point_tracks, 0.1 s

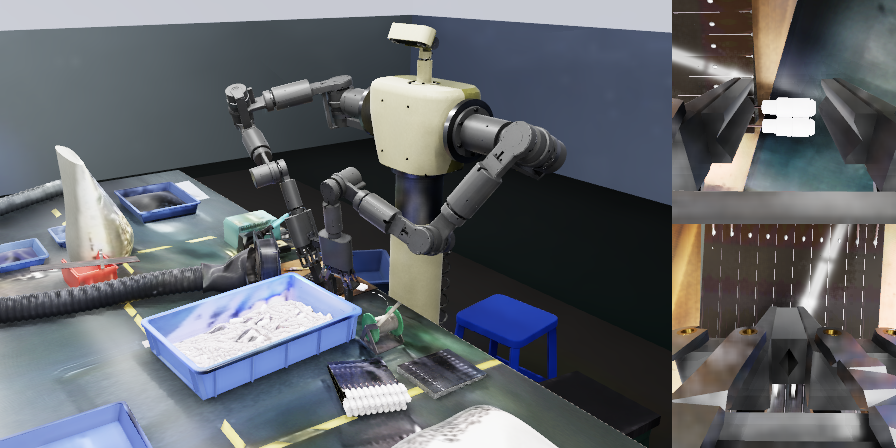R -52 159 2029, 31 95 10, -58 27 -77, 0. L 14 200 1930, 9 85 53, 78 27 -56, 44. Camera 878, 0 -94 -34
0: (306.1, 239.4, 2.018)
1: (320.7, 276.1, 2.037)
2: (316.6, 278.3, 2.022)
10: (337.4, 259.9, 1.867)
11: (349.9, 298.1, 1.913)
12: (332.2, 290.8, 1.948)

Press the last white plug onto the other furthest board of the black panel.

0: (306.0, 239.3, 2.017)
1: (320.6, 276.1, 2.037)
2: (316.5, 278.3, 2.022)
10: (337.2, 258.4, 1.867)
11: (350.0, 296.8, 1.912)
12: (331.9, 289.4, 1.948)
